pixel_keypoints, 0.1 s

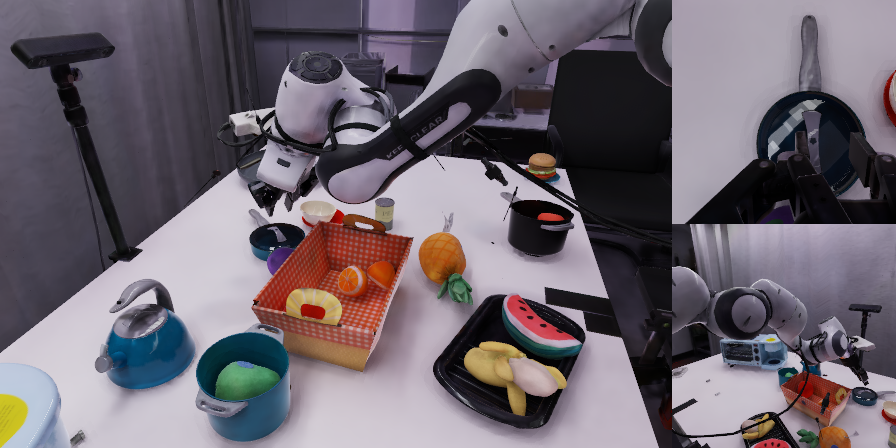R -111 -33 875, -25 51 82, 86 -26 43, 36. Camera 511, 0 -87 -50

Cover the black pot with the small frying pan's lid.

R449437536424498527452485531
